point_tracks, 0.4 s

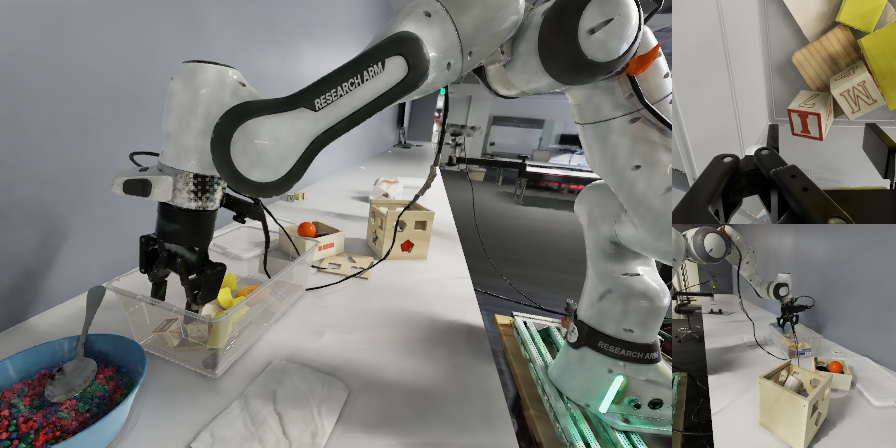R -243 126 488, -25 94 25, 89 33 -31, 63. Camera 354, 8 -95 -30
0: (184.9, 234.1, 0.459)
1: (153.8, 297.3, 0.501)
2: (194.6, 320.0, 0.475)

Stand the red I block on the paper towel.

0: (177.5, 242.6, 0.460)
1: (147.1, 307.8, 0.498)
2: (188.5, 329.1, 0.472)
